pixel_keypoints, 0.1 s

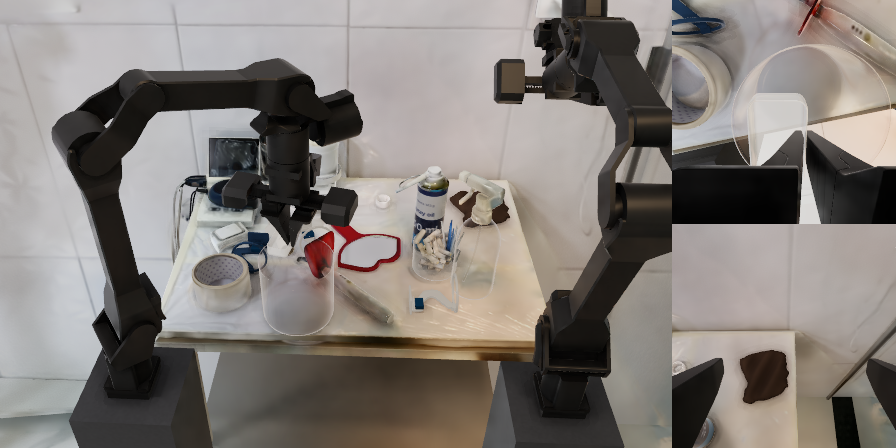R 329 -202 1032, 3 5 100, 100 3 -4, 86. L -66 22 974, -1 81 59, 96 17 -21, 1. Camera 741, 0 -81 -59

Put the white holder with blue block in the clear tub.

R732276500 L456424493463529493453526493
